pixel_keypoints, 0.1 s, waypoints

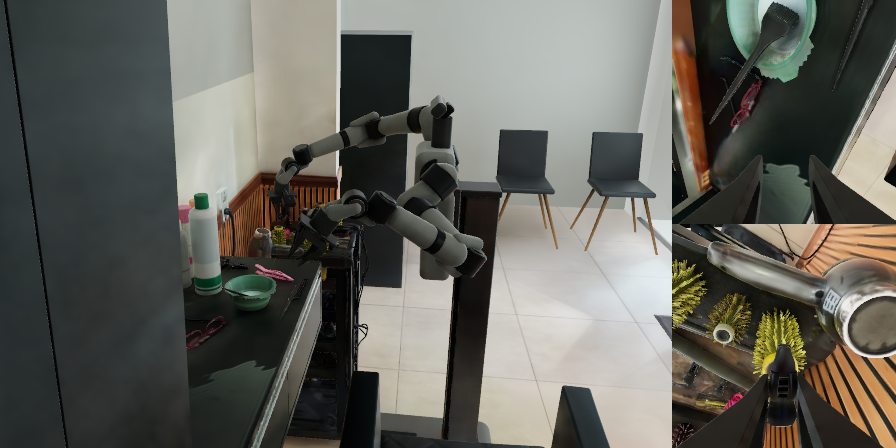R -203 -29 2164, -7 92 38, -93 8 -37, 17. L -95 80 1390, -61 76 23, 79 56 26, 29. Camera 891, 0 -94 -34

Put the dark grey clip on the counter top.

R435452446436500446429502446 L491493500469560501451540500
